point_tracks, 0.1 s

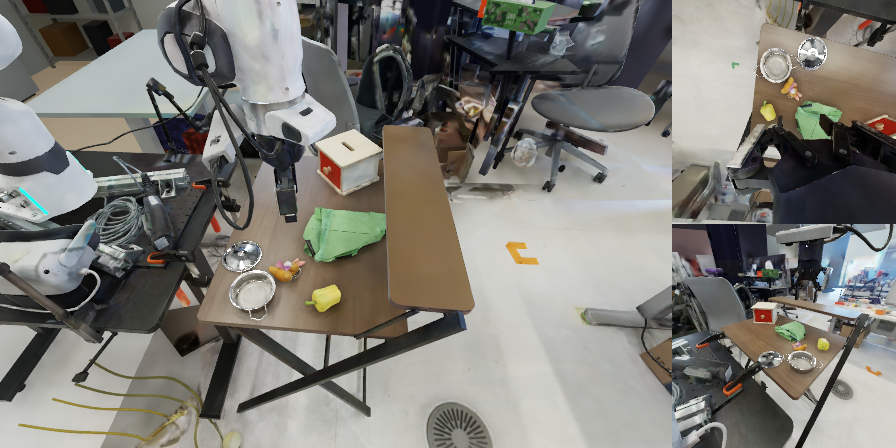R -88 -34 577, -1 69 72, -15 -71 69, 67. Camera 613, 0 -69 -72
0: (282.1, 150.8, 0.490)
1: (290.8, 222.1, 0.547)
2: (288.5, 191.3, 0.606)

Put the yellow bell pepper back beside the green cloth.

done
